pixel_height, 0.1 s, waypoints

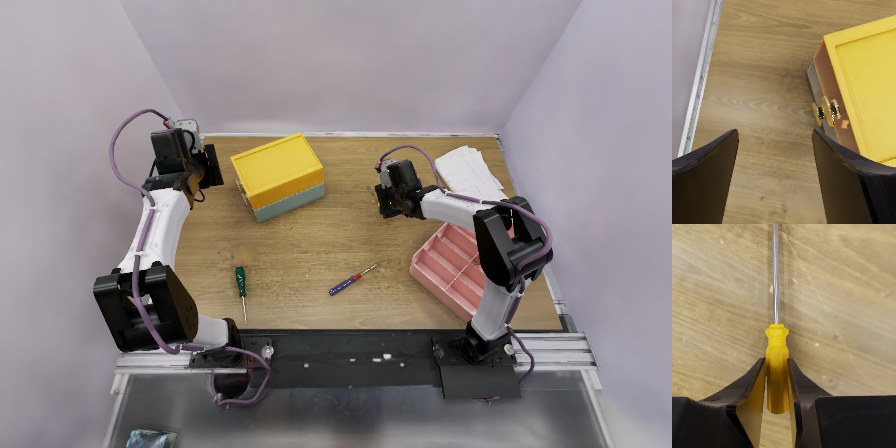R 152 815 526, -26 77 58, 92 1 40, 17. L -345 647 522, -16 59 80, 98 0 19, 60. Camera 854, 0 87 50, 100 0 0

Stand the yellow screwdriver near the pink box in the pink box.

R384194085514502505483 L205175208500500500499
